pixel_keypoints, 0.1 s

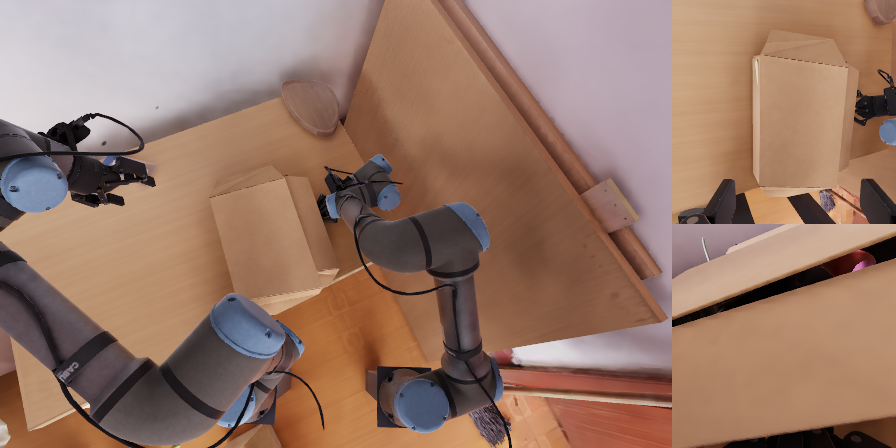R -82 -11 1296, -77 58 27, -34 -73 59, 1. L -438 -70 833, 34 19 92, 87 -44 -23, 88. Camera 1986, 1 -33 -94

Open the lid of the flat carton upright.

R504463499477496501476493496 L252427497321436499285469498
